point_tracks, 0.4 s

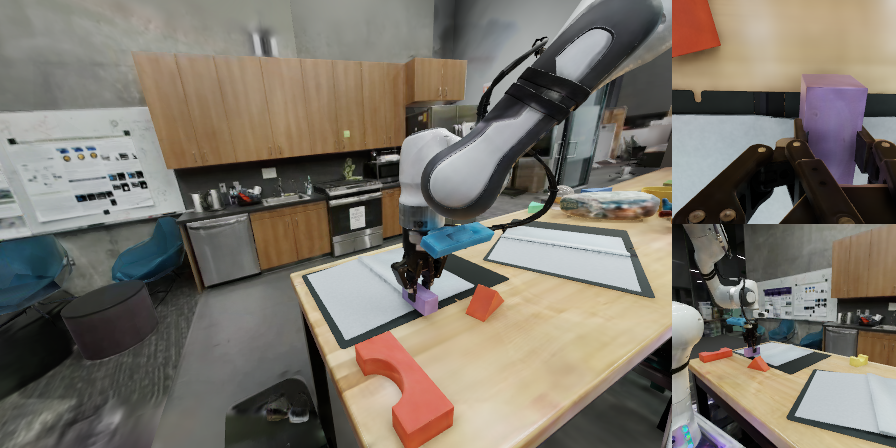R 188 157 519, 8 95 30, -91 19 -36, 31. Camera 369, -10 -95 -30
0: (420.2, 244.6, 0.484)
1: (427.6, 290.2, 0.528)
2: (409.8, 297.0, 0.510)

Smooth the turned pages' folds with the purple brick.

0: (406.4, 240.9, 0.521)
1: (410.0, 285.6, 0.560)
2: (403.2, 288.0, 0.554)
